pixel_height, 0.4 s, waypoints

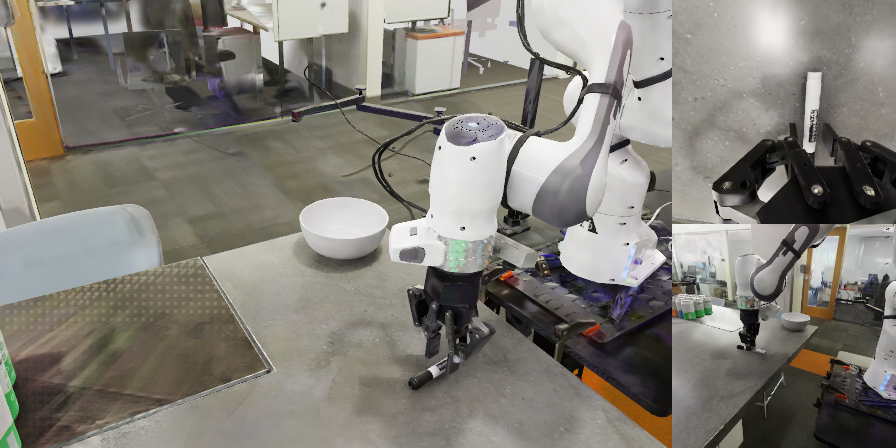R 153 558 639, -2 100 1, 62 1 -78, 35. Camera 582, 0 47 88, 100 0 0

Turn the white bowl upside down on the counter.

R439296108517507510507
